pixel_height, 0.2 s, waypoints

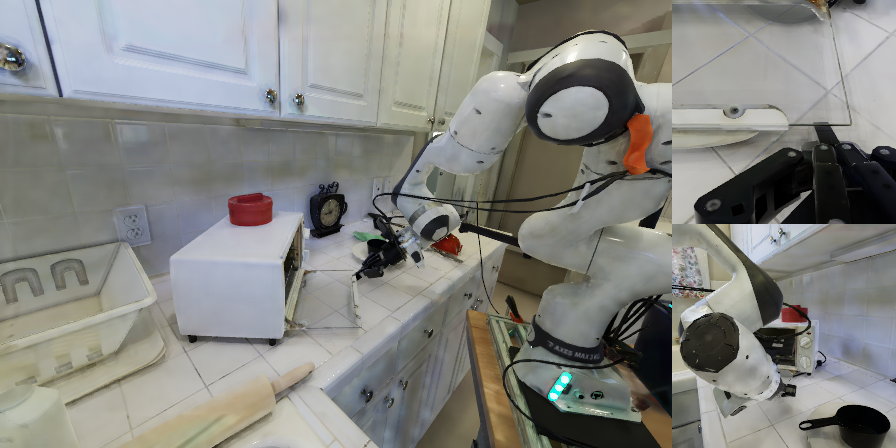R 85 421 751, -78 63 -1, -1 1 100, 0. Camera 447, 1 32 95, 100 -5 0

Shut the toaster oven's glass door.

R348260080502502514500
